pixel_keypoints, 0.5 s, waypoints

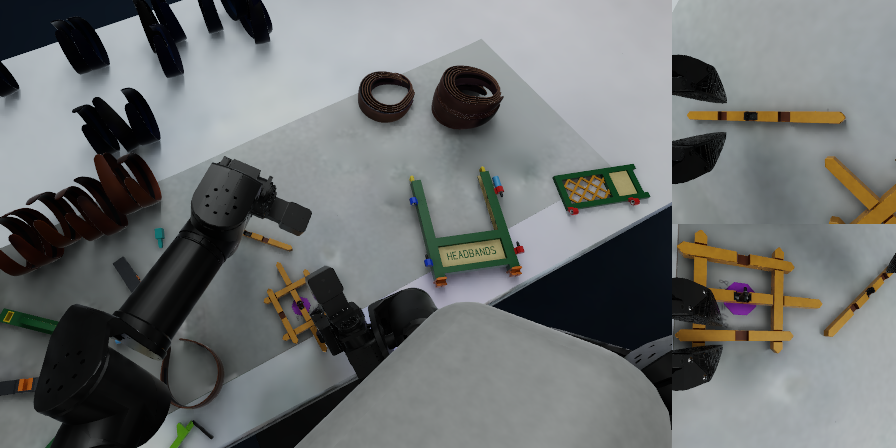R -21 174 846, -25 -7 97, 86 -47 19, 19. L -215 3 883, -24 29 93, -33 87 -36, 30. Camera 872, 0 -38 -93

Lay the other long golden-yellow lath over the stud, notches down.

R507655471485632476499620475 L404476500397519499409486501
